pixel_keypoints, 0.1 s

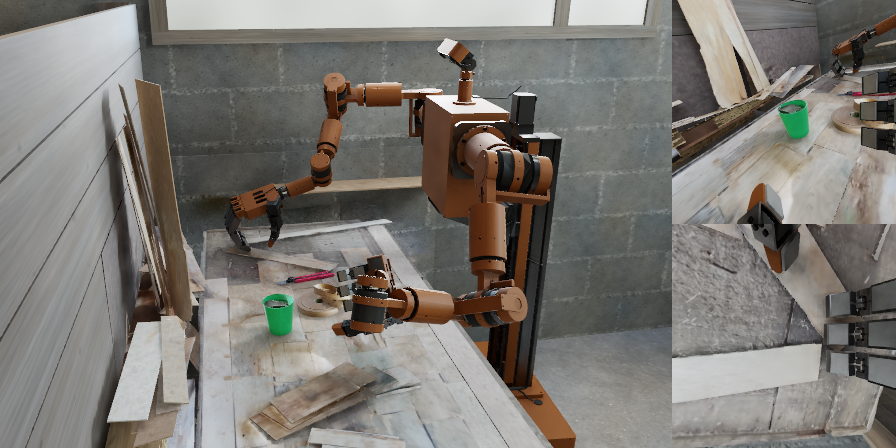R -250 63 2213, 35 84 42, 76 0 -65, 63, tips -132 -47 136, -161 -116 127, -140 -147 127, -118 -174 117. L 6 214 1575, -93 36 2, -21 -59 78, 121, tips -132 37 143, -216 178 107, -191 209 105, -161 232 94. Camera 851, 0 -94 -34

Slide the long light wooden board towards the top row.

R409482503417526501430527504t500500500i500500500m500500500r500500500 L549605500497603500509663500t500500500i500500500m501499501r501500500
